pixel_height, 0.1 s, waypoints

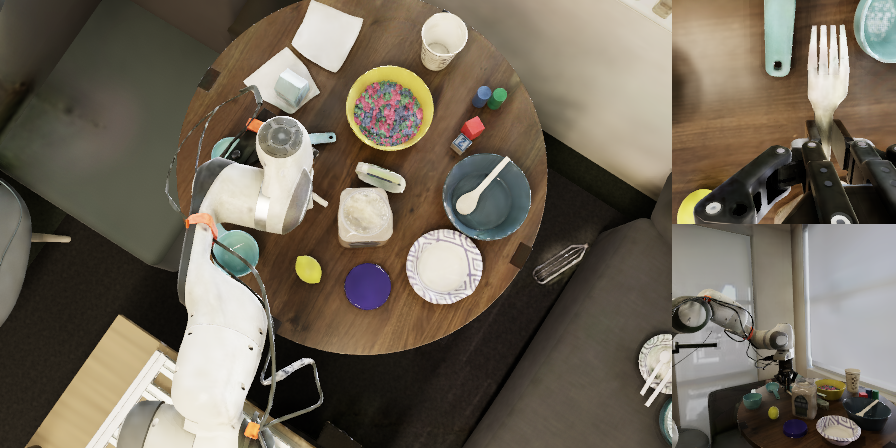R -78 1416 286, 2 100 -1, 59 0 81, 17. Camera 1481, 0 99 14, 100 0 0

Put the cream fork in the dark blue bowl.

R315157115494470489483
